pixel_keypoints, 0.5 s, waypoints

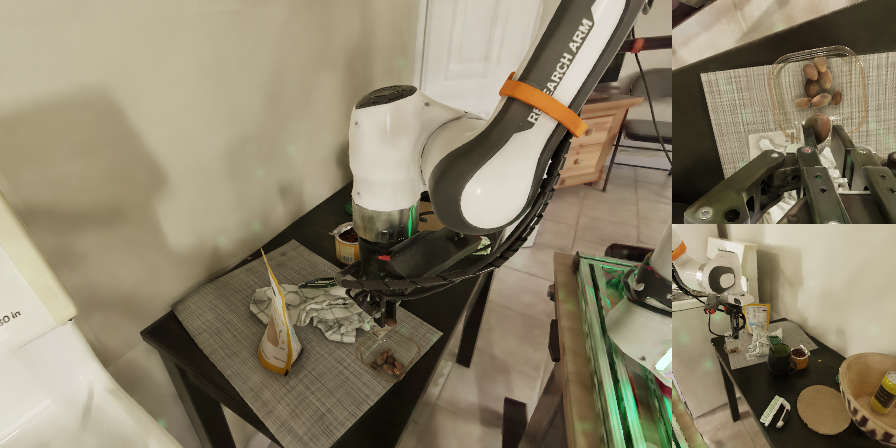R 79 147 589, 7 85 52, -81 35 -47, 19. Camera 542, -4 -84 -54

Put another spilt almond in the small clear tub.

R550606506552682501543692515
